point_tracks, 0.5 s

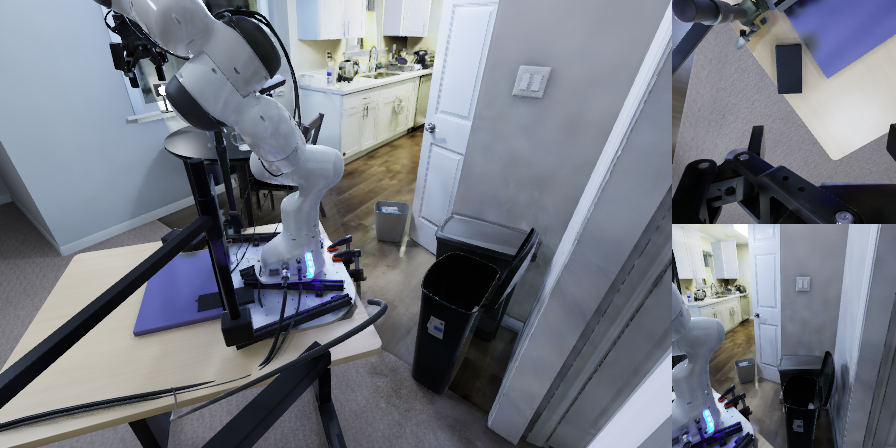R -503 -376 877, 0 83 56, -32 53 -79, 88. Camera 709, 0 -85 -53
0: (134.7, 33.4, 0.810)
1: (164.7, 81.2, 0.919)
2: (133.9, 88.8, 0.835)

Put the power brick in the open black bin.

0: (133.0, 34.3, 0.810)
1: (162.3, 82.7, 0.918)
2: (131.9, 89.3, 0.830)
